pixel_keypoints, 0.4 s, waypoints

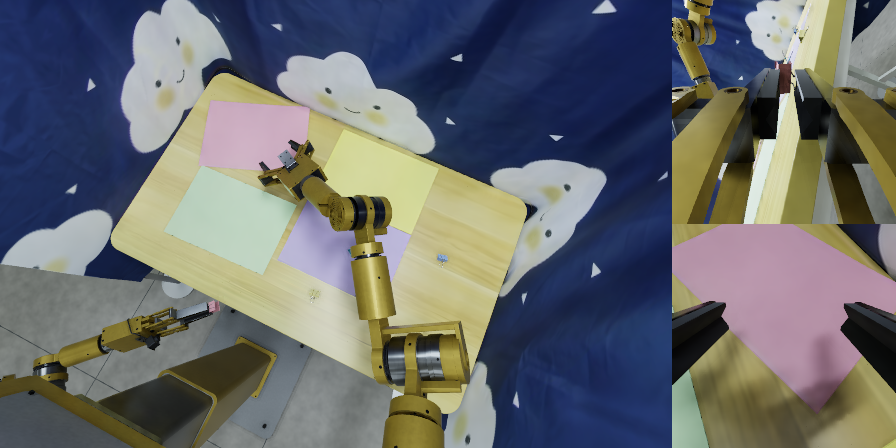R -157 -185 900, -44 -45 78, 79 -61 10, 83. L -327 214 839, 95 -31 9, 10 55 83, 11. Camera 893, 1 -24 -97

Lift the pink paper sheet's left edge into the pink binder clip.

R456406542424393528459365533 L324651501374629497369625504
